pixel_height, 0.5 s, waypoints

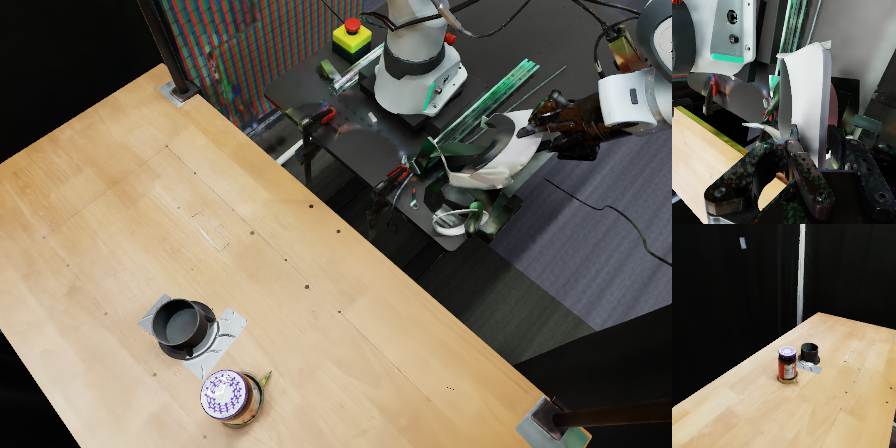R 346 611 473, -47 83 30, 70 55 -44, 35. Camera 785, 1 89 45, 100 -1 0

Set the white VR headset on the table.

R581069345498500497466
